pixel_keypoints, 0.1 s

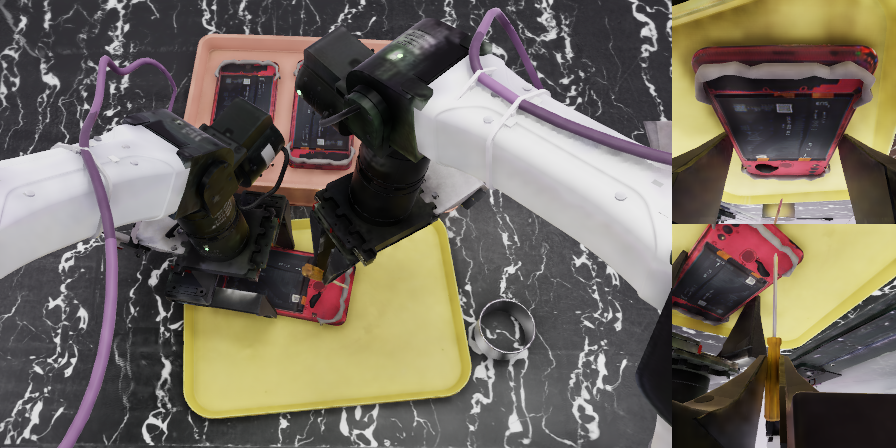R -3 41 636, -14 54 83, 55 74 -38, 10. L -73 60 743, 10 46 88, 19 -88 44, 81. Camera 710, 0 -44 -90

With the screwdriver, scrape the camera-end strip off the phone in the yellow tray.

R503462530480551523491574529 L413507500445530494428627506
